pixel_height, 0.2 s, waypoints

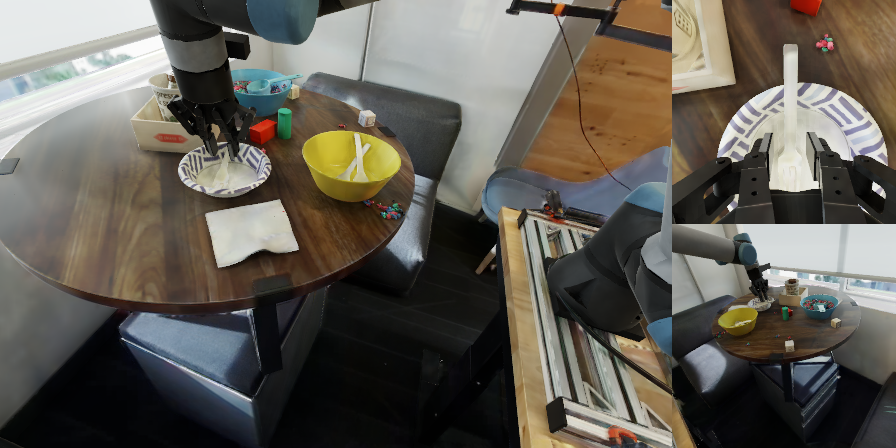R -165 296 505, 2 98 22, 99 0 -11, 27. Camera 357, 7 67 74, 99 -11 0

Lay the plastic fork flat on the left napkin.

R225153046500500500501
